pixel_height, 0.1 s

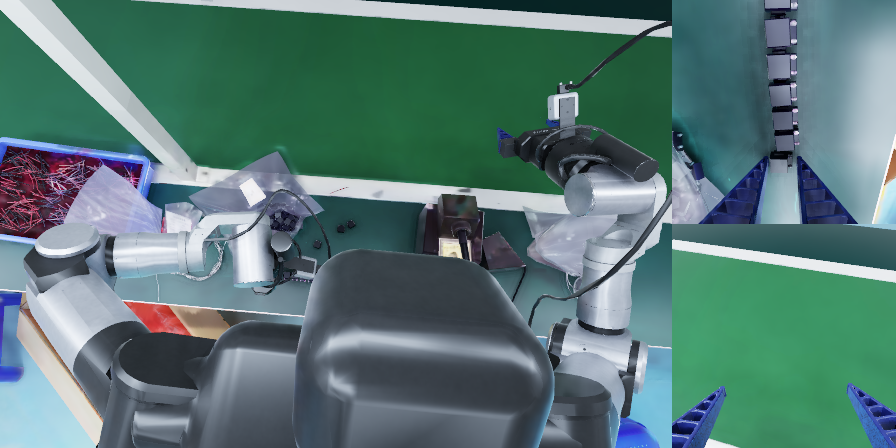R 393 764 428, -13 59 80, 98 -2 17, 103. L -153 960 154, 0 100 0, -12 0 -99, 27. Camera 972, 0 96 27, 100 0 0

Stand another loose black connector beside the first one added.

L270273015500500500506
